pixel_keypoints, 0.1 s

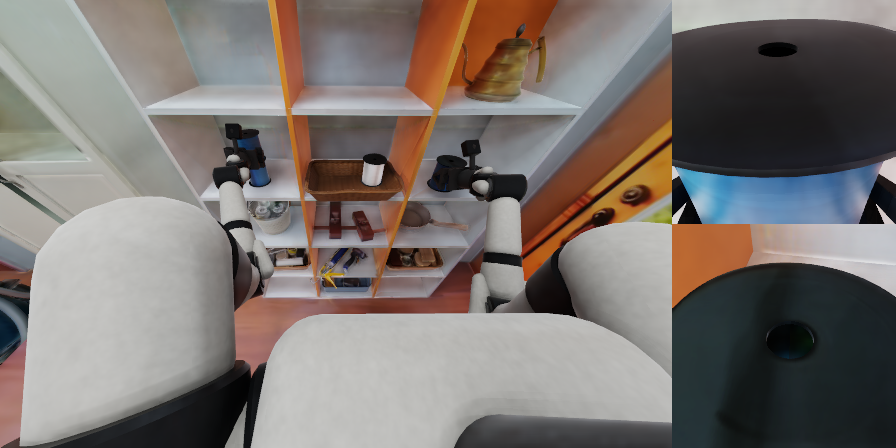R 385 -170 659, -13 -35 93, 99 -11 10, 77. L -315 -266 702, -1 -59 81, 100 0 1, 76. Base. Camera 148, 0 -70 -72

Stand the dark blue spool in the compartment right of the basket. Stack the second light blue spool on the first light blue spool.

R629427566598421563619420549 L403409500427394500405394500 B500500500
